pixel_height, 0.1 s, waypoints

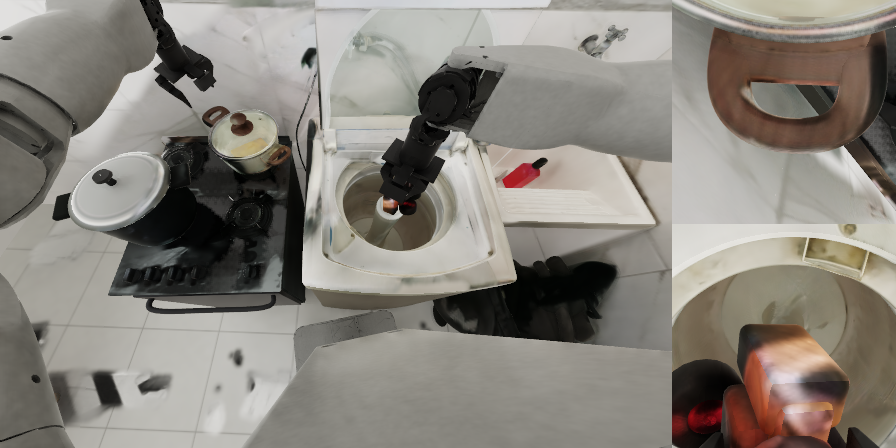R 140 398 265, -7 99 -11, -84 0 54, 45. L -393 411 602, -3 99 17, -58 12 -80, 88. Base. Head -12 66. Camera 555, 1 91 42, 100 -1 0

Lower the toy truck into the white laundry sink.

R408186161500506500491 L199094142501501502501 B500500500
